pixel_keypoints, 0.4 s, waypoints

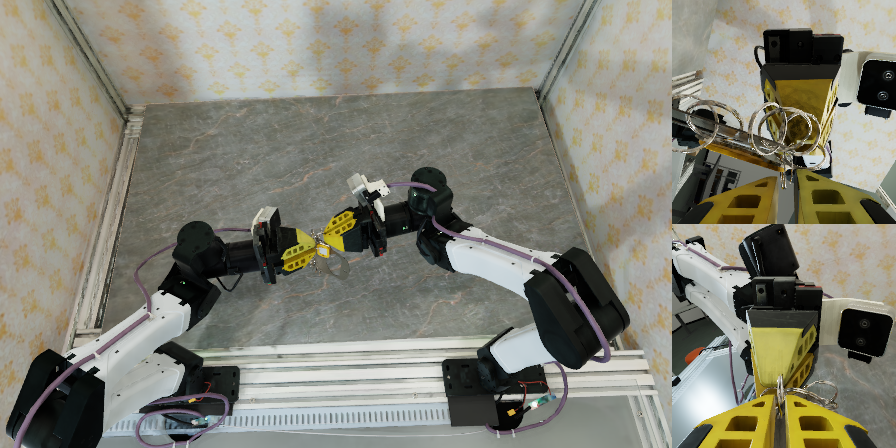R -10 21 805, -97 23 -10, -22 -61 76, 3. L -47 40 803, 99 -15 5, -8 -75 -65, 7. Camera 975, -2 -48 -88

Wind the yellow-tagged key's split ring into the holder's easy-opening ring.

R558493499494525499493516494 L405552502472527504474540499
